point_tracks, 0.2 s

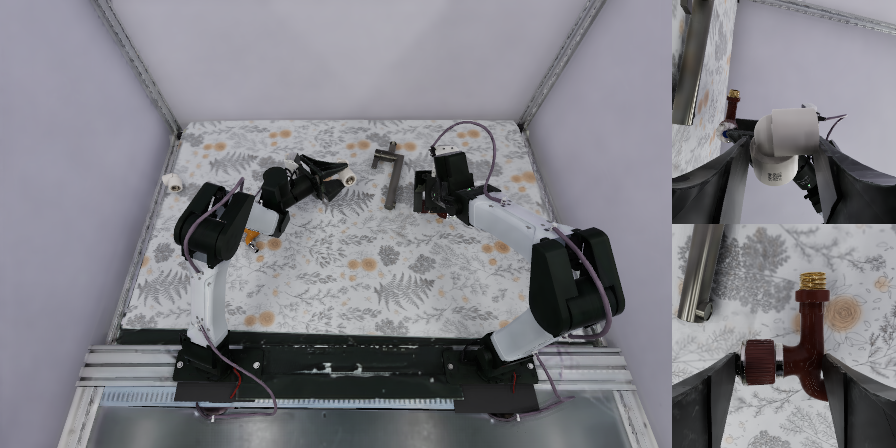R 248 -60 910, -2 -22 98, 100 -3 1, 69. L 15 -131 907, 79 -53 30, -14 -64 -76, 49. Camera 853, -2 -49 -87
0: (445.9, 209.3, 0.793)
1: (413.9, 201.6, 0.910)
2: (447.8, 200.8, 0.911)
10: (304.0, 197.2, 0.871)
11: (339.9, 163.5, 0.881)
12: (343.4, 183.3, 0.933)

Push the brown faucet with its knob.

0: (419.3, 184.2, 0.828)
1: (403.1, 171.3, 0.942)
2: (428.5, 173.7, 0.935)
10: (304.0, 197.2, 0.871)
11: (341.1, 170.0, 0.897)
12: (342.3, 177.3, 0.917)
